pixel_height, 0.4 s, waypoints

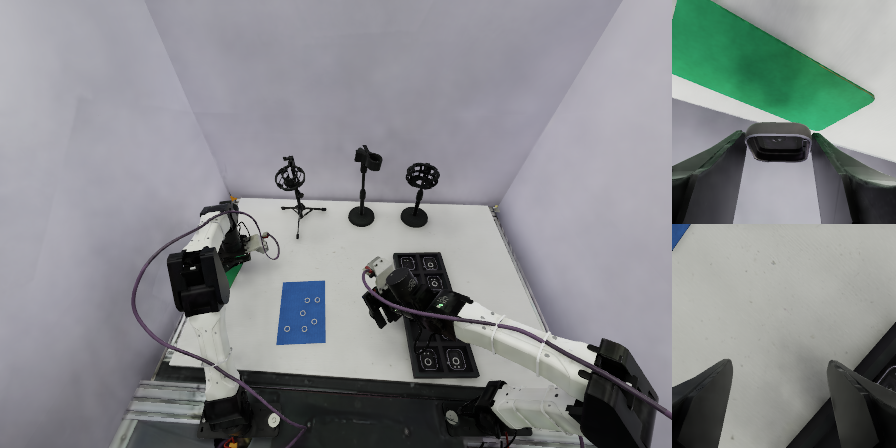R 104 713 326, -44 72 53, 77 0 64, 63. L -400 773 509, -14 99 2, 36 7 -93, 43. Camera 832, -2 75 66, 100 3 0

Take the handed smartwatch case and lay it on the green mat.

R380305119500500500501 L228273021490503500457
